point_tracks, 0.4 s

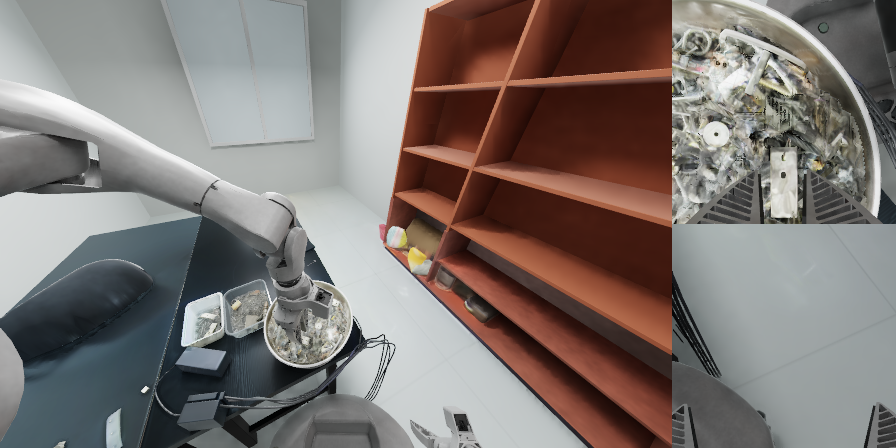R 305 633 591, 2 46 89, 100 -1 -2, 119. L -100 316 540, 0 84 55, -27 53 -81, 28. Base. Camera 675, 0 -84 -54
0: (453.6, 448.6, 0.484)
1: (410.8, 425.1, 0.592)
2: (455.5, 425.8, 0.589)
10: (296.1, 309.6, 0.474)
11: (297.3, 342.9, 0.520)
12: (304.4, 326.0, 0.559)
base: (0.000, 0.000, 0.000)

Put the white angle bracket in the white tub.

0: (453.5, 448.6, 0.484)
1: (410.9, 425.2, 0.592)
2: (455.5, 425.7, 0.590)
10: (297.3, 310.6, 0.475)
11: (298.3, 344.1, 0.520)
12: (305.5, 326.7, 0.561)
